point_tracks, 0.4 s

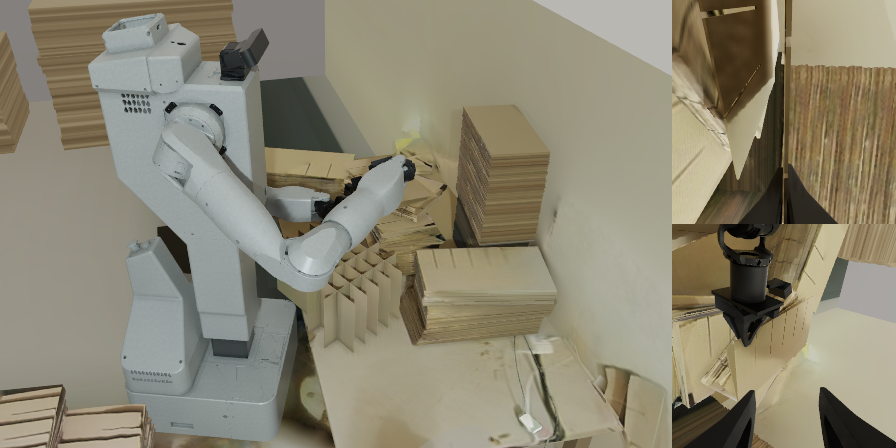R 124 -138 1909, -24 2 97, -28 -96 -5, 39. L 159 -83 2164, 92 -13 36, 9 -84 -54, 2. Camera 1420, 0 -83 -56
0: (390.0, 174.8, 1.793)
1: (379.8, 187.8, 1.911)
2: (374.4, 169.1, 1.908)
10: (350.3, 204.2, 2.121)
11: (382.7, 197.1, 2.158)
12: (381.9, 202.6, 2.170)

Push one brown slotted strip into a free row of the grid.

0: (390.0, 174.7, 1.793)
1: (379.8, 187.7, 1.911)
2: (374.4, 169.1, 1.908)
10: (347.0, 201.8, 2.119)
11: (380.4, 195.1, 2.150)
12: (379.8, 200.2, 2.160)
